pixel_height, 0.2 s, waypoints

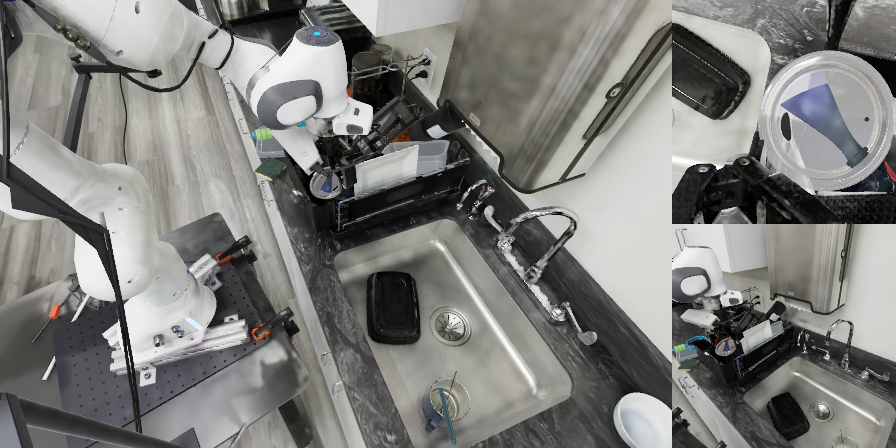R -3 612 592, 8 100 4, -56 1 83, 85. Camera 841, 0 80 60, 100 0 0

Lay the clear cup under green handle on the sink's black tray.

R343189242501506503460
